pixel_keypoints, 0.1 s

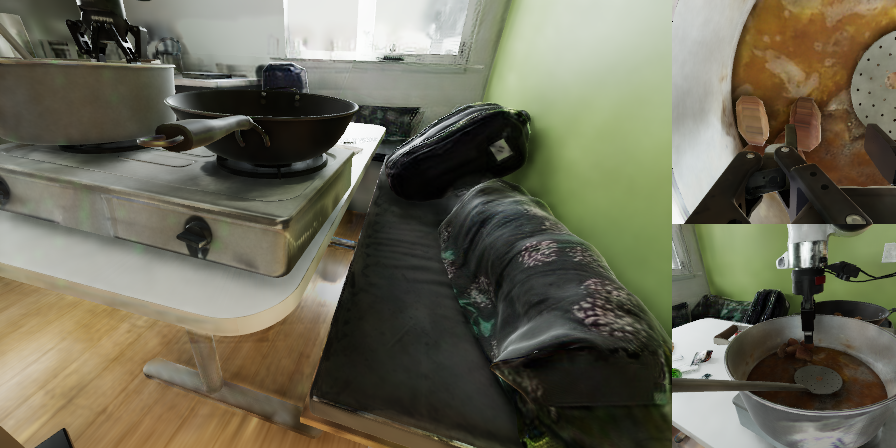R -475 -325 597, -7 88 46, -99 -3 -10, 56. Camera 287, 5 -87 -50

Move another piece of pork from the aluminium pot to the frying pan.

R274185524312286525274283527
